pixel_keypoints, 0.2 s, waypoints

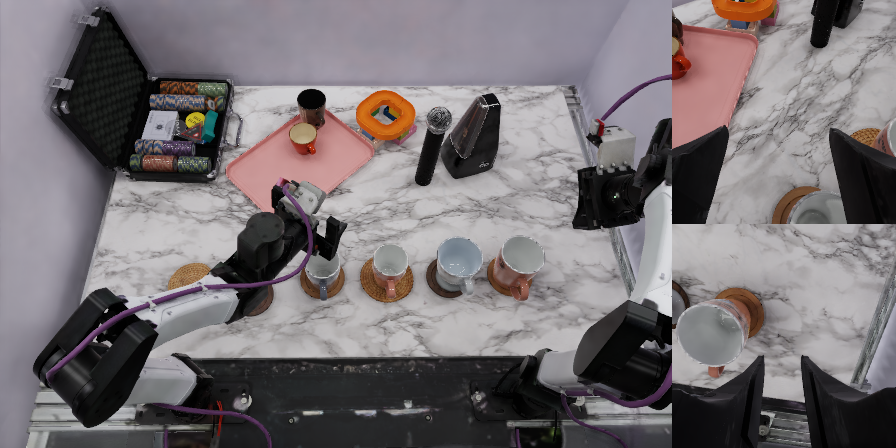R 438 -9 866, -11 2 99, 98 -16 11, 30. L -23 -19 934, 56 -62 55, 82 49 -29, 83. Camera 947, 0 -49 -87

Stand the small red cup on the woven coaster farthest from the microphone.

R797488500734495500763488501 L452496535507459551459428545
